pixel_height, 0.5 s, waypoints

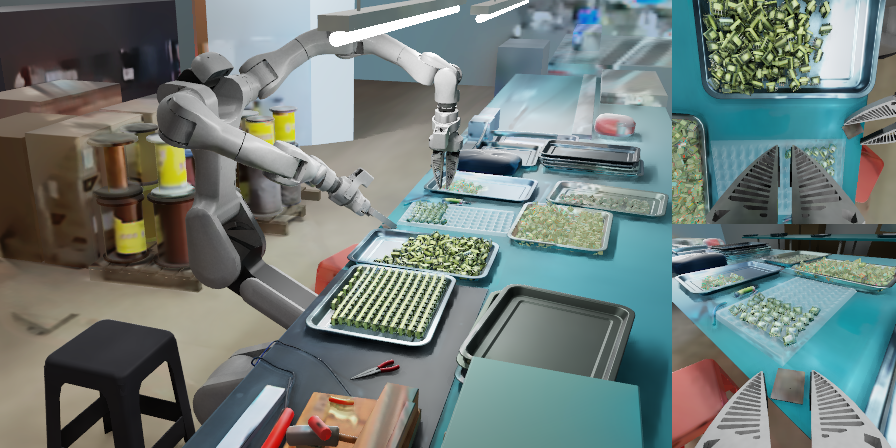R 172 786 2171, 73 62 30, 38 1 -93, 60. L 339 631 2090, 3 100 8, -94 0 34, 15. Camera 800, 0 34 94, 100 0 0

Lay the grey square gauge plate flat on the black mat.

R388222014500500500489 L444184169500500500501
